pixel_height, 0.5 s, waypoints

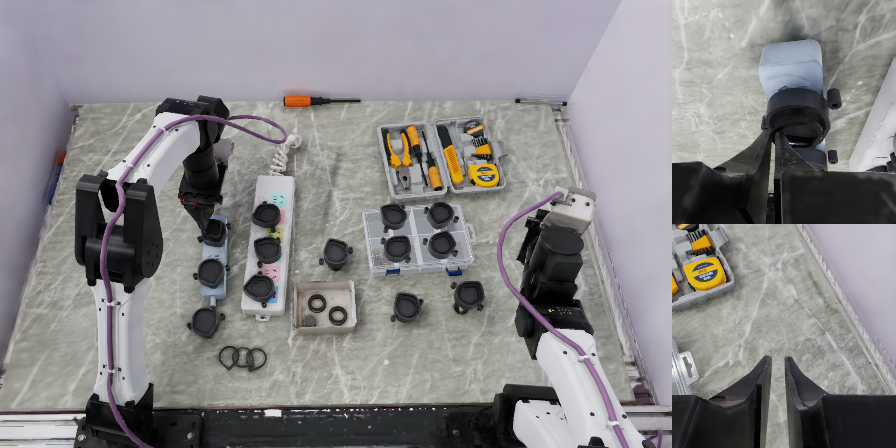R 370 812 470, 36 29 89, 93 -7 -36, 10. L -242 910 545, -7 100 -2, 99 6 -10, 4. Camera 976, 1 86 51, 100 -1 0

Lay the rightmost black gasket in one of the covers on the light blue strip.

R544231164499499500499 L205222061500500500496
